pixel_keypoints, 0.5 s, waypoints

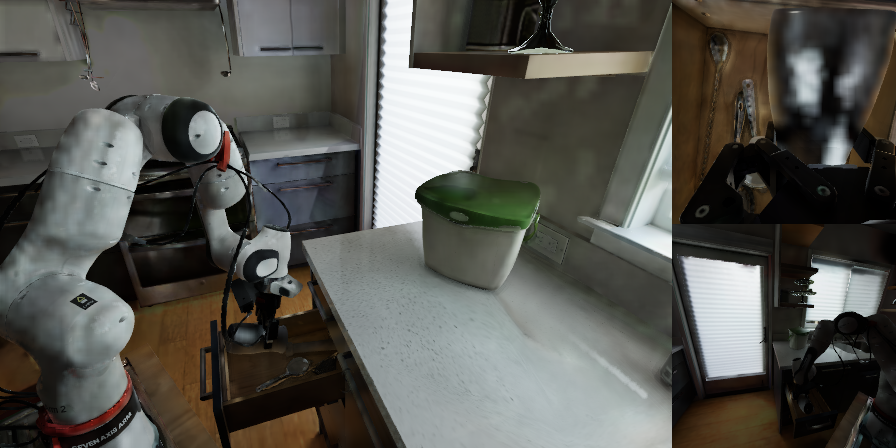R -211 338 1047, -15 95 26, -44 -30 85, 76. Camera 550, -1 -89 -45

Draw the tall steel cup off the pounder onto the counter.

R424572447422639463418624434
